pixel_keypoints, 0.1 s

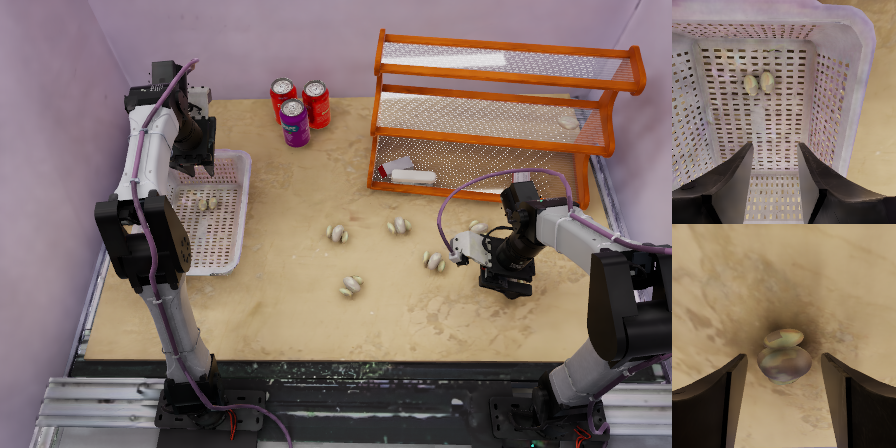R 351 115 1005, -13 50 86, 13 -85 52, 59. L -278 -115 1020, 4 18 98, 100 -2 -4, 36. Camera 963, -4 -51 -86

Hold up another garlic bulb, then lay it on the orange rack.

R698546506672614504670558507 L347389500381417500353418500
